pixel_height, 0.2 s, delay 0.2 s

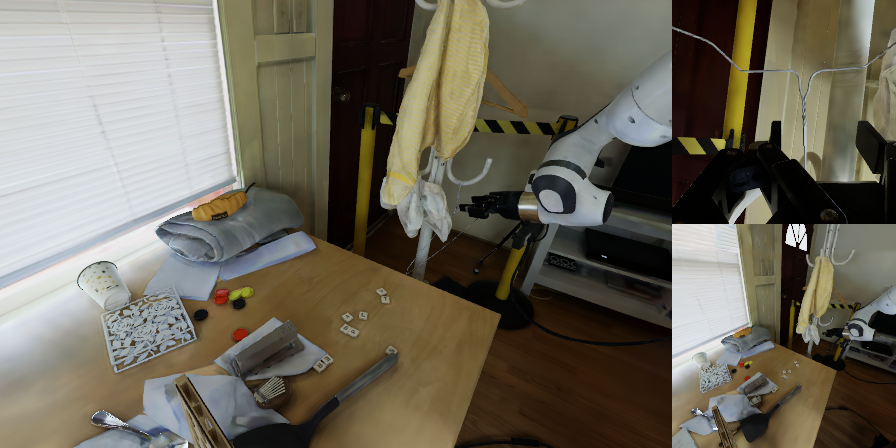R 411 478 918, -55 39 74, -76 12 -63, 59. Camera 616, 2 52 85, 100 -4 0

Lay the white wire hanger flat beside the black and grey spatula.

R456203120507501500481
